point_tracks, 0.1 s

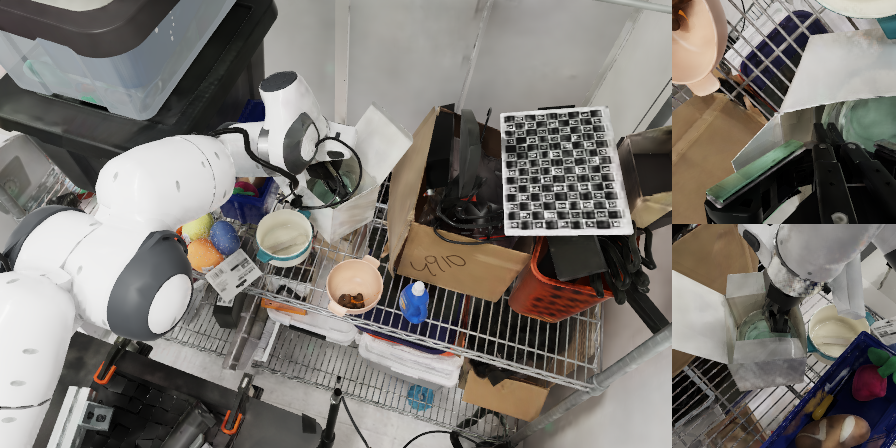R 16 -52 1141, 32 56 76, -46 -61 65, 5. Camera 1038, 1 -54 -84
0: (324.6, 164.7, 1.050)
1: (345.9, 203.6, 1.133)
2: (340.5, 197.0, 1.149)

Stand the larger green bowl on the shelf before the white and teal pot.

0: (324.1, 164.7, 1.049)
1: (345.1, 202.8, 1.134)
2: (340.8, 197.5, 1.147)
